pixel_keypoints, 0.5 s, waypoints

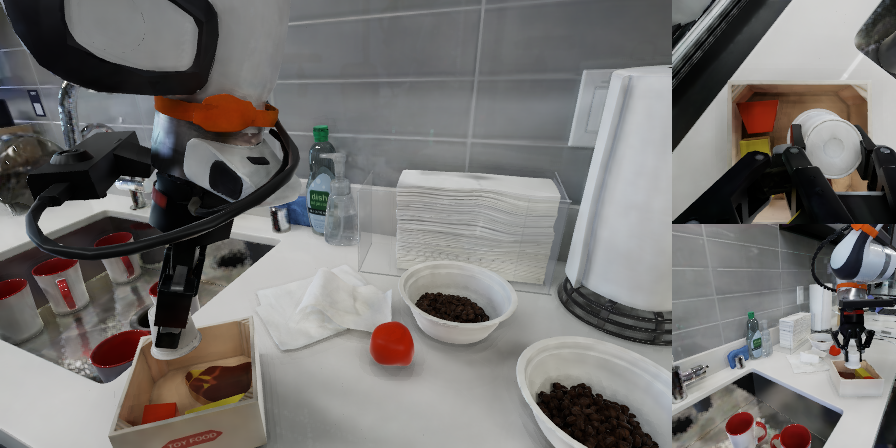R -171 104 388, -31 89 32, -23 -40 89, 35. Camera 358, -5 -91 -42

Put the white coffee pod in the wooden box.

R358554550336707586338687505
